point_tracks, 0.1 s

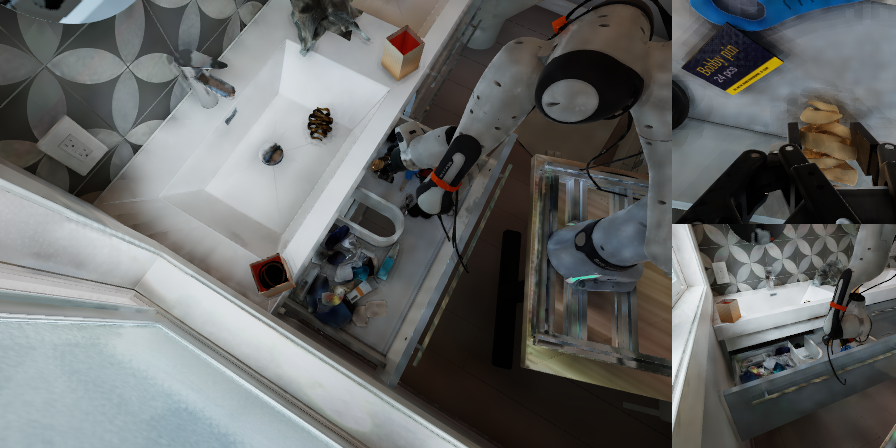R 143 -186 1094, -40 2 92, -33 93 -16, 42. Camera 751, -1 -30 -95
0: (401.9, 159.1, 0.984)
1: (383.3, 157.5, 1.099)
2: (377.4, 174.9, 1.090)

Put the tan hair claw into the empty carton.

0: (412.9, 156.0, 0.936)
1: (390.2, 160.5, 1.048)
2: (388.1, 166.8, 1.044)
